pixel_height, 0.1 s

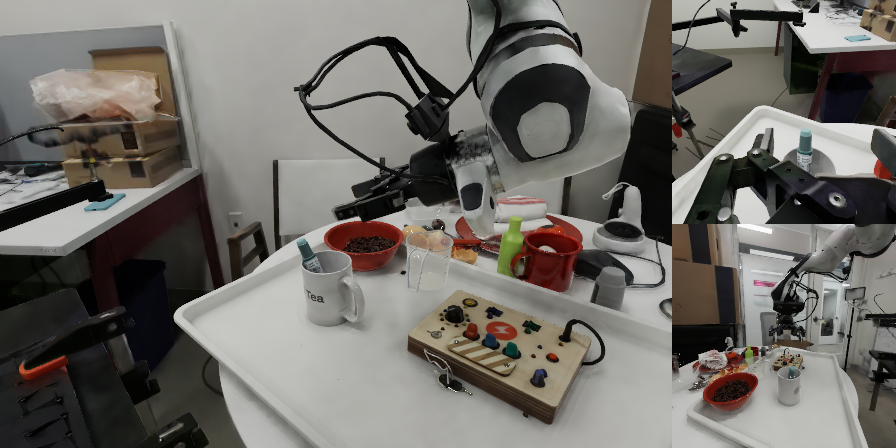R -1 200 545, -88 34 32, 34 -2 94, 87. Camera 403, -2 39 92, 100 6 0

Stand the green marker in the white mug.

R343202206497499503501
